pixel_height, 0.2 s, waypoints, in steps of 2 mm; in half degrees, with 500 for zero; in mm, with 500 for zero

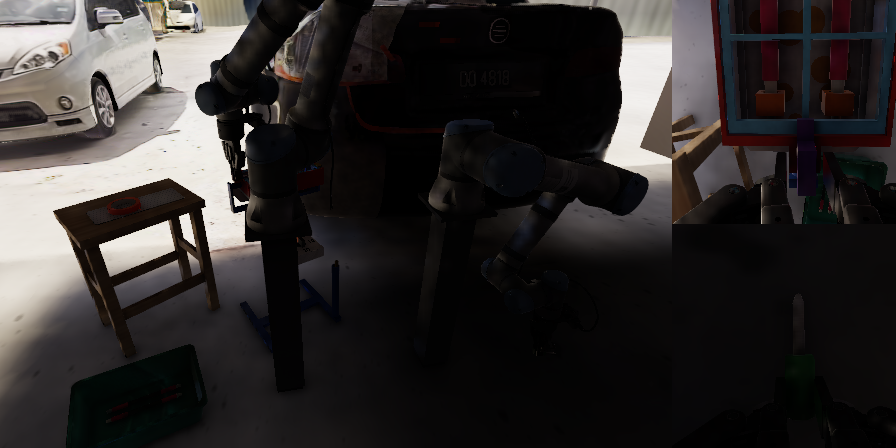R 704 1038 955, 9 100 0, 0 0 -100, 20. L -306 451 1116, -2 100 4, 55 5 -83, 26. Camera 1096, 0 49 87, 100 0 0

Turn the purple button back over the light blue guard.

R538350029500500500480 L235166335500500500499
